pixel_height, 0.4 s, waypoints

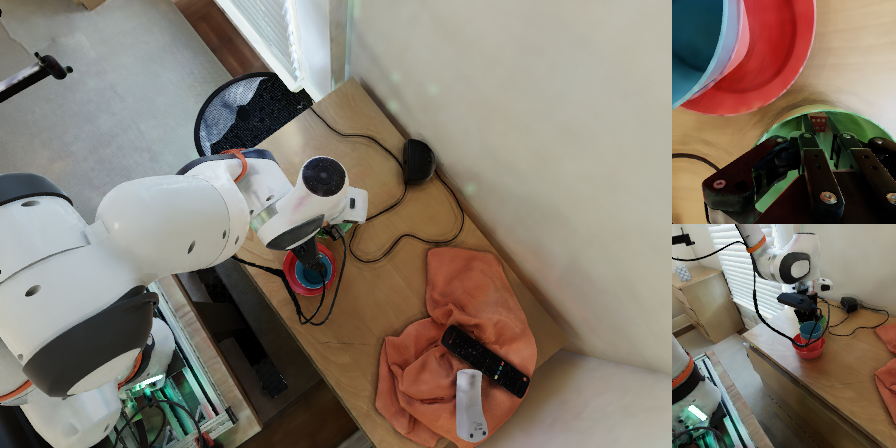R -40 1048 173, -7 100 -6, -63 0 78, 14. Camera 1065, 0 99 16, 100 0 0

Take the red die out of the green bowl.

R319221040500499500486
